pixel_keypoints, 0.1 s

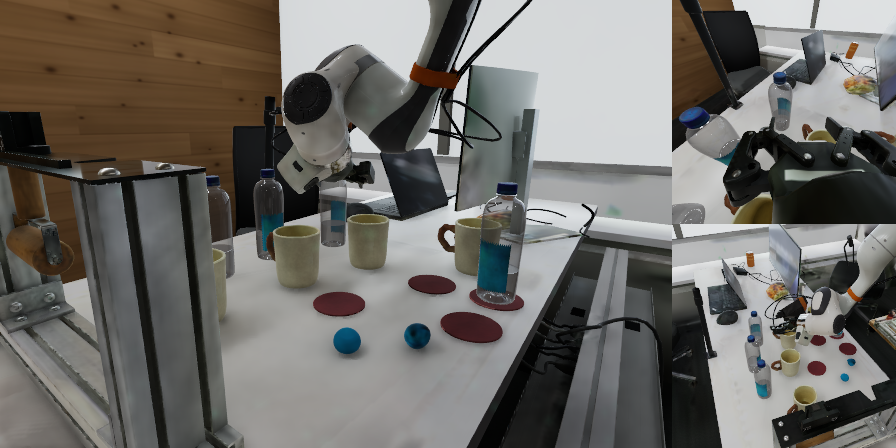R 10 -88 841, 14 22 97, 99 6 -16, 88. Camera 303, 0 -97 -25

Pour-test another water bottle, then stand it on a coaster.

R491421547471448536521448548
